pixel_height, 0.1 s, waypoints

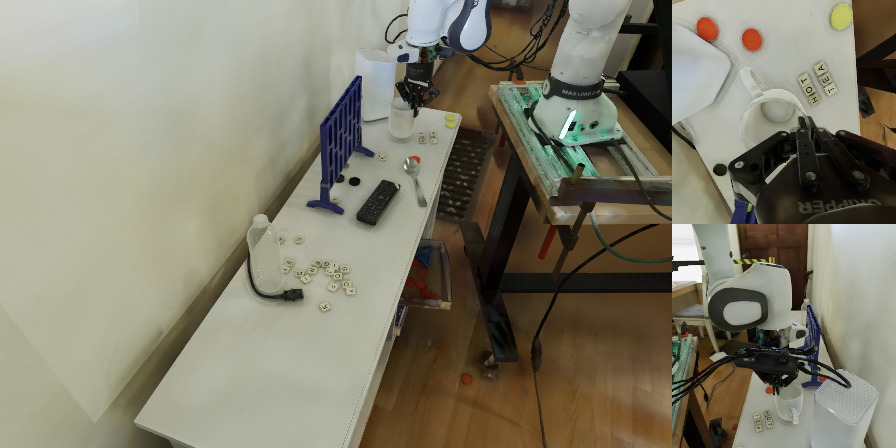R 220 726 1224, 0 100 1, 83 1 -56, 6. Camera 825, -1 69 72, 100 1 0

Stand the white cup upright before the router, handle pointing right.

R414116086499501500494
